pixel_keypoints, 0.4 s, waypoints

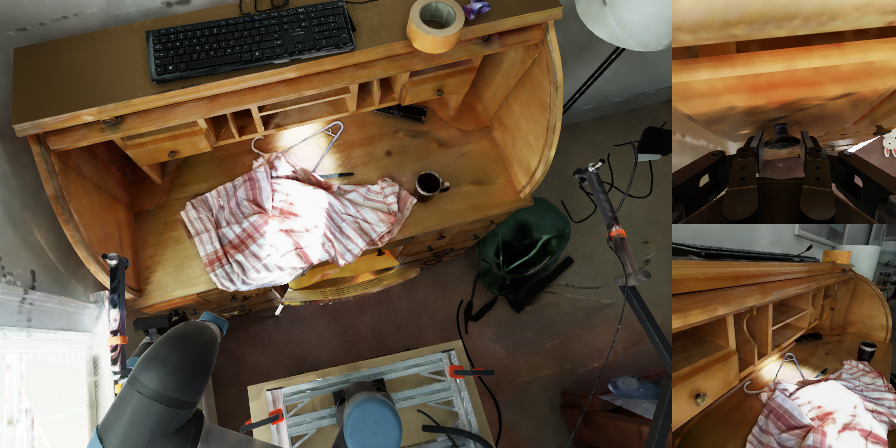R -496 289 1166, -7 -26 96, 99 -12 4, 31. Camera 1260, 0 -33 -94

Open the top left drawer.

R328689487339655490345654488
